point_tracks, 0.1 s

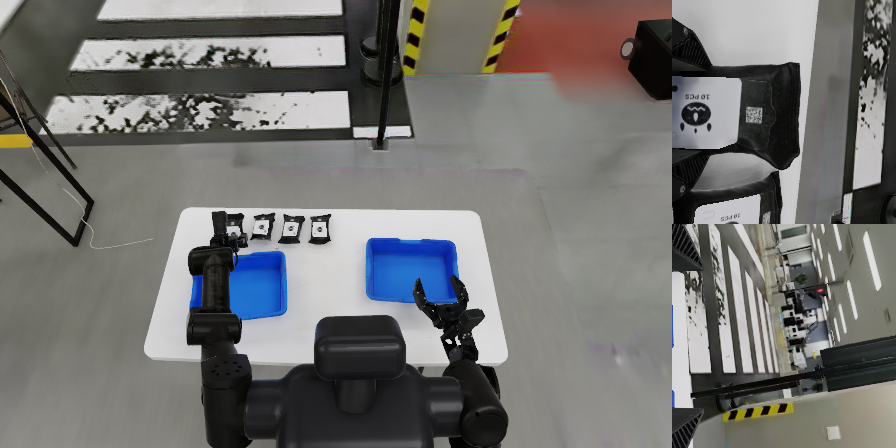R 286 144 1190, -18 -82 54, 97 -6 24, 104. L -386 47 1530, -5 -18 98, 100 -8 4, 61. Camera 1334, 0 -55 -84
0: (446.6, 311.3, 1.125)
1: (413.6, 274.9, 1.175)
2: (452.0, 271.3, 1.205)
10: (227.4, 243.8, 1.412)
11: (244.9, 235.7, 1.531)
12: (223.3, 237.4, 1.528)

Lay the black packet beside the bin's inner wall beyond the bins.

10: (228.4, 244.7, 1.418)
11: (247.5, 236.8, 1.538)
12: (222.1, 238.7, 1.534)
